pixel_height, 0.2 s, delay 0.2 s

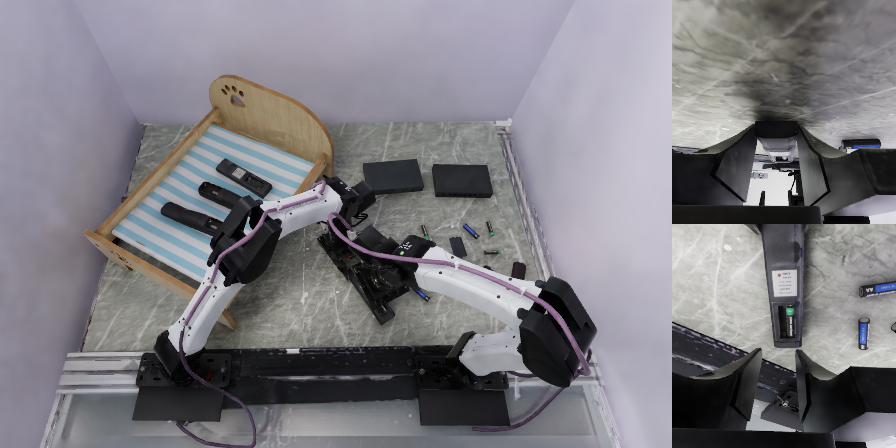R 113 875 316, -14 96 22, 87 2 49, 36. L 57 942 415, 13 97 -20, 86 -1 52, 41. Camera 958, 1 86 50, 100 -2 0

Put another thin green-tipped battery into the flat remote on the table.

R383301078497500496501 L353270015500500500459
